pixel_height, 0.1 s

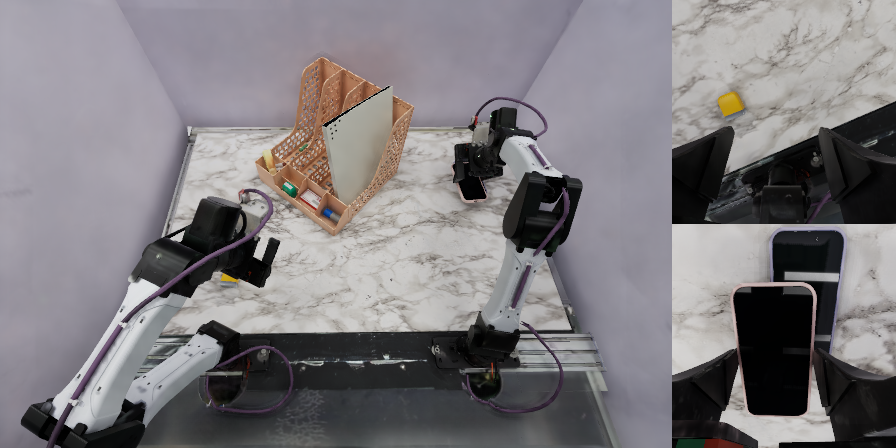R 415 789 617, -4 89 45, 100 0 9, 75. L -186 657 277, 24 83 51, 91 0 -42, 85. Camera 851, 0 87 49, 100 0 0

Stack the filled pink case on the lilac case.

R473171072505503499459 L250262194500500500501
